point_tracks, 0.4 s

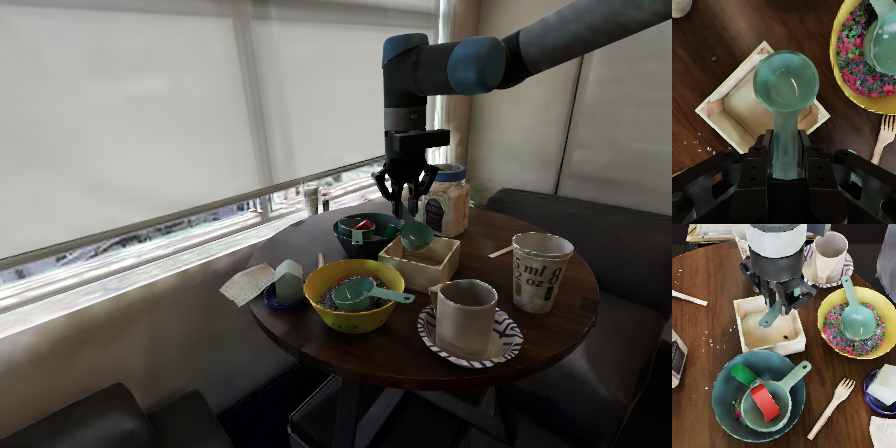R 138 -31 678, 8 92 38, -97 16 -19, 21. Camera 393, -7 -92 -38
0: (405.0, 147.9, 0.632)
1: (414.7, 206.9, 0.682)
2: (395.6, 210.1, 0.674)

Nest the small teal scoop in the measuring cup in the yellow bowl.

0: (395.2, 146.4, 0.570)
1: (401.6, 213.5, 0.612)
2: (391.1, 212.1, 0.623)
